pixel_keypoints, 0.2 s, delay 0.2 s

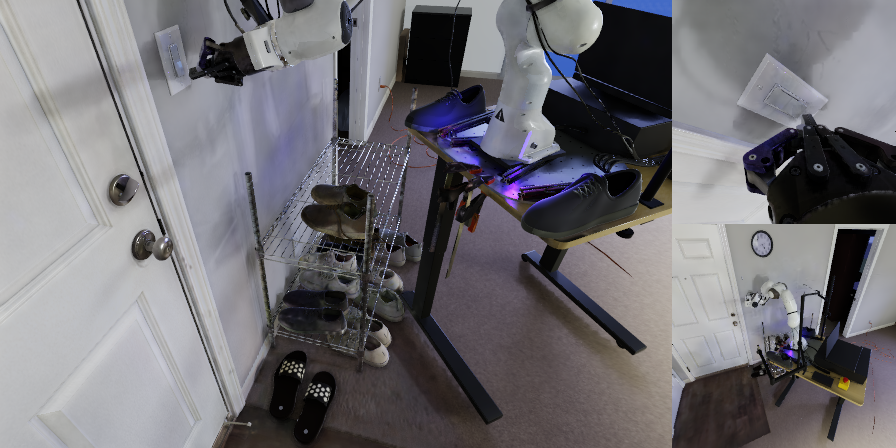R -299 -321 821, -94 15 32, 35 28 89, 0. Camera 570, 0 -78 -62

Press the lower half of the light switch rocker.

R398252506348275510353281503
